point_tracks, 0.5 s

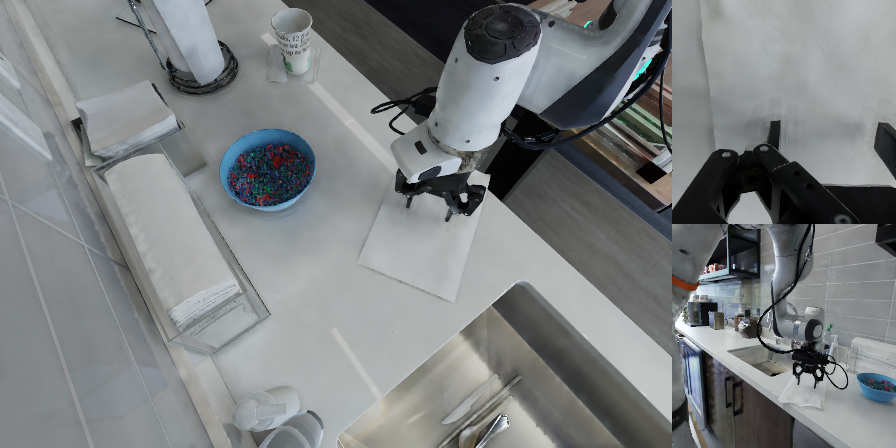R 172 -27 627, 3 46 89, 91 35 -21, 70. Camera 739, 0 -45 -90
0: (444.8, 170.6, 0.520)
1: (405.2, 201.2, 0.636)
2: (452.3, 217.7, 0.617)

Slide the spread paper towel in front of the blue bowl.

0: (439.1, 179.7, 0.534)
1: (399.8, 206.5, 0.650)
2: (445.4, 223.5, 0.633)
